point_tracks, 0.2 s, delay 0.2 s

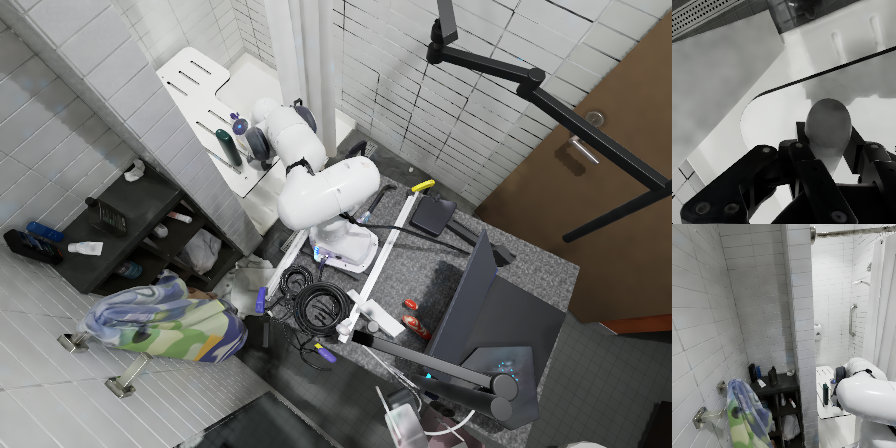R -326 -335 1721, 12 11 99, -87 50 5, 31. Camera 1267, 0 -33 -94
0: (259.1, 145.3, 1.603)
1: (272.0, 150.7, 1.720)
2: (262.9, 156.1, 1.723)

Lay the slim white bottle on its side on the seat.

0: (259.2, 145.3, 1.604)
1: (269.3, 152.4, 1.722)
2: (265.7, 154.5, 1.723)
